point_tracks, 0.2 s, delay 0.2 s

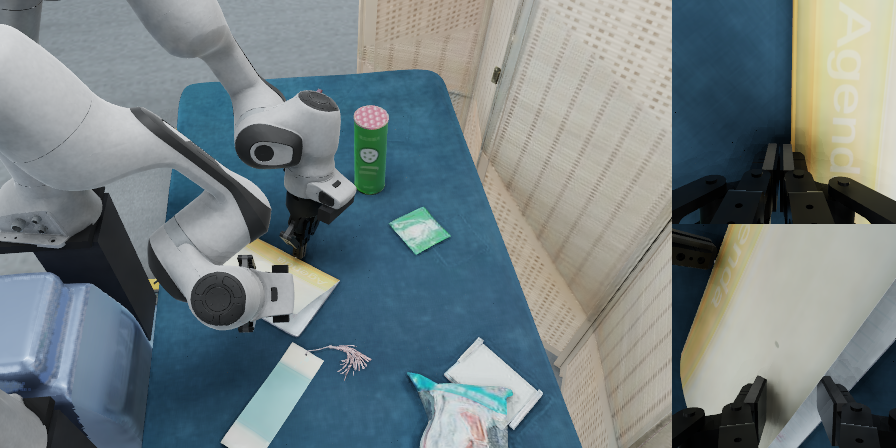R -156 126 1040, -2 9 100, 3 100 -9, 30. L -73 50 1138, -14 78 61, -51 48 -72, 2. Camera 932, 0 -64 -77
0: (242.0, 294.1, 0.921)
1: (251.0, 278.6, 1.042)
2: (251.4, 305.8, 1.038)
10: (305.7, 201.1, 1.064)
11: (296.5, 251.7, 1.130)
12: (302.6, 246.1, 1.146)

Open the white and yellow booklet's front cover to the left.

0: (243.0, 278.1, 0.913)
1: (252.3, 269.6, 1.036)
2: (252.5, 296.8, 1.027)
10: (305.3, 201.8, 1.063)
11: (296.0, 252.4, 1.129)
12: (302.0, 247.0, 1.144)
